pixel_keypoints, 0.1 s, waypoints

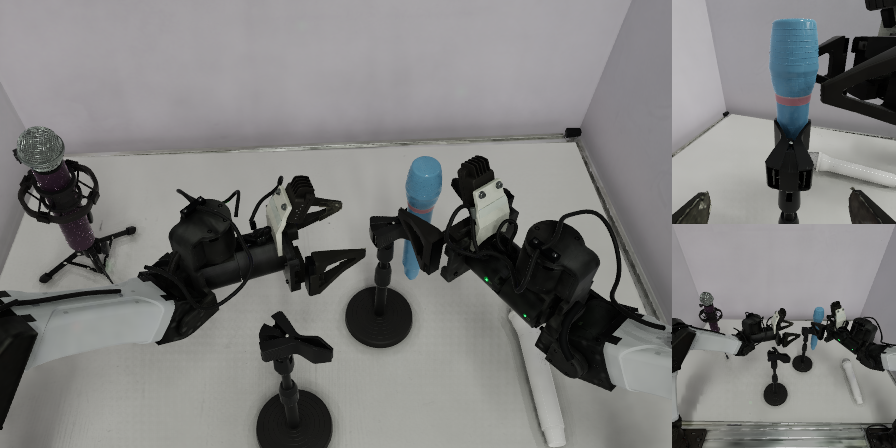R 123 -27 747, -56 -62 55, -83 44 -35, 83. L 10 8 780, 94 -26 23, 34 73 -60, 84. Camera 861, 0 -63 -78

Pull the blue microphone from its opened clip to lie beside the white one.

R654539503606431492568462511 L448546531546557530521475525
